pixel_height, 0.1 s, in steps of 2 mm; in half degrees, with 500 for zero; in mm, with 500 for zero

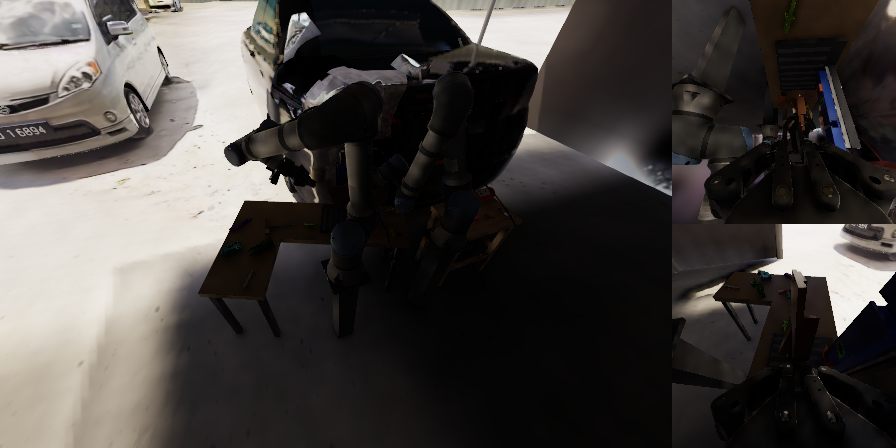R 62 787 927, -71 70 -4, -8 -2 100, 7. L -105 657 896, 79 61 -4, 5 0 100, 16. Camera 1448, 0 71 70, 100 0 0

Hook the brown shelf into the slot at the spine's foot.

R347202330500501501493 L313184395500500500499
